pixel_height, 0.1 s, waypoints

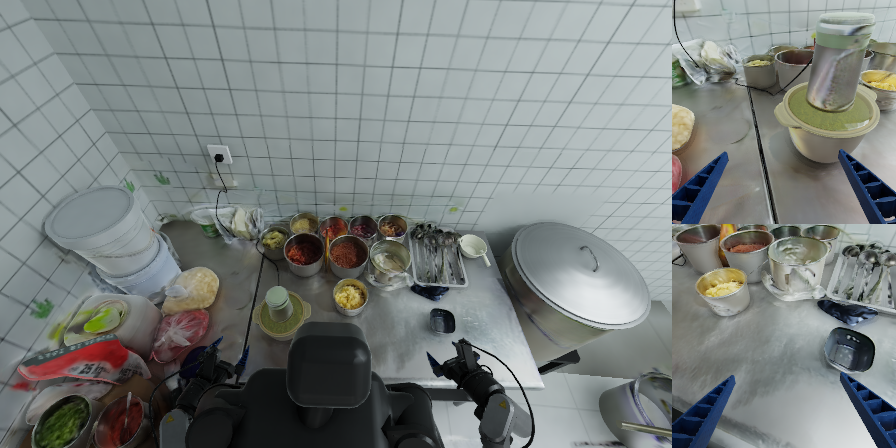R 392 1036 309, -28 58 76, 94 2 34, 101. L -339 1046 325, 28 28 92, 96 0 -29, 101. Camera 1240, 2 76 65, 100 -2 0

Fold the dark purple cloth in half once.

hold
